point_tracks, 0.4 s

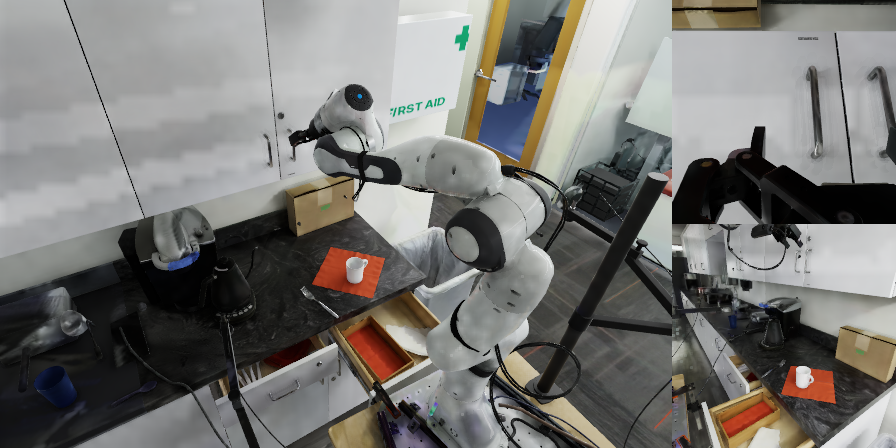R -89 -253 1196, -41 10 91, -86 29 -42, 88. Camera 1360, 0 -80 -61
0: (321.8, 128.8, 1.087)
1: (322.4, 138.0, 1.219)
2: (291.1, 145.1, 1.173)

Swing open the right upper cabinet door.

0: (321.5, 125.5, 1.090)
1: (322.0, 133.7, 1.221)
2: (290.9, 141.6, 1.176)
